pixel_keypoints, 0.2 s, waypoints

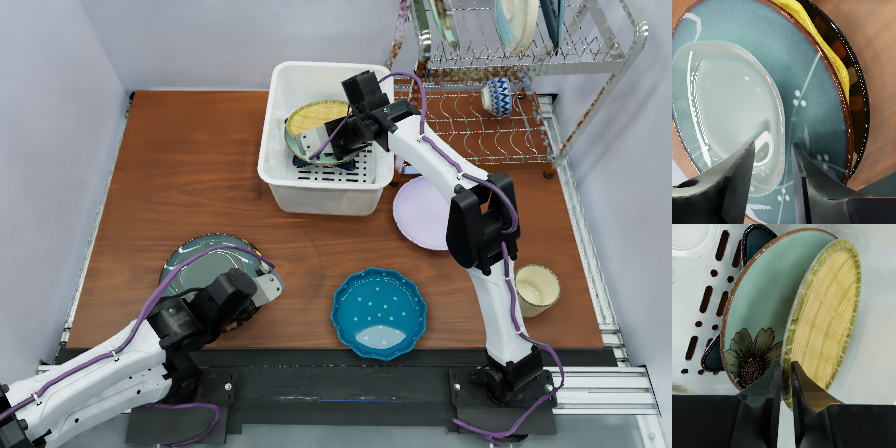R 3 -190 1048, -57 4 82, -32 -93 -18, 8. L -228 146 948, 7 -19 98, 52 84 13, 30. Camera 971, 1 -48 -88

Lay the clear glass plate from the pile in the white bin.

R536370521506401519503387523
